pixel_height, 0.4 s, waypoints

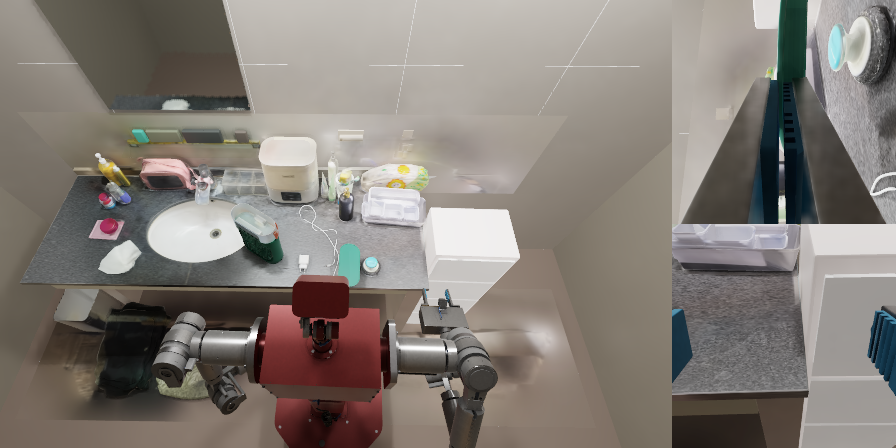R 359 1229 463, 3 38 93, 100 1 -4, 74. L 5 1309 537, 76 8 65, -6 100 -5, 2. Camera 1434, 0 85 53, 100 0 0

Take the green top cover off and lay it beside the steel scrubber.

L341287082499500501498
